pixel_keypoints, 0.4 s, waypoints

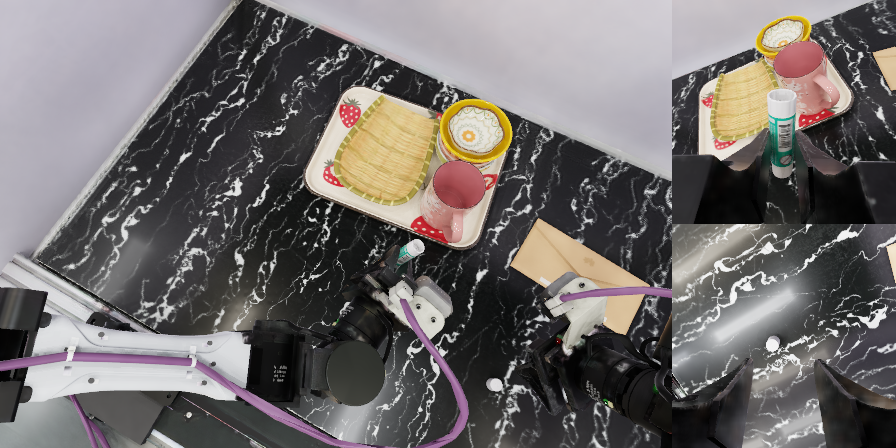R 270 180 577, -37 -16 92, 83 -49 25, 49. L 86 47 572, 59 -72 37, 74 66 9, 19. Camera 766, 0 -31 -95

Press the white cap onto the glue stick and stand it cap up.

R759773558671731565718713555 L500645483562552497549540512
